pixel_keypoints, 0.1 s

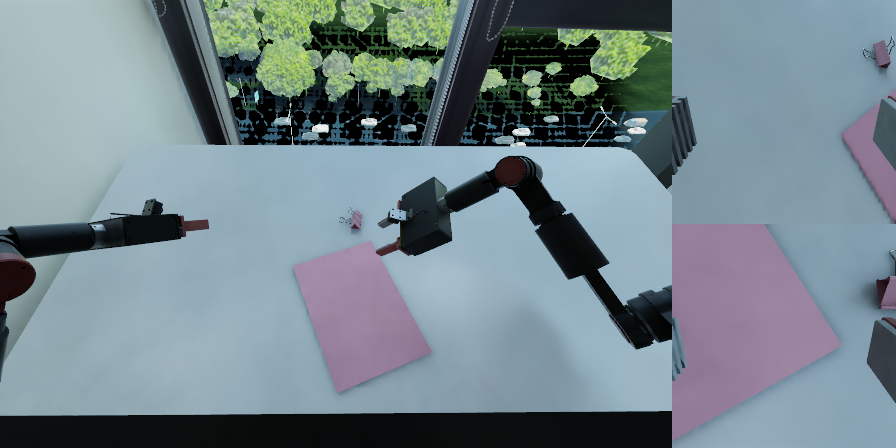R 108 30 728, -64 40 66, 13 -78 61, 70. L -293 5 637, 47 -8 88, 88 -10 -47, 70. Base. Head 0 52. Camera 684, 1 -61 -79

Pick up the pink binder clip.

R590487500 B510502500 E500500
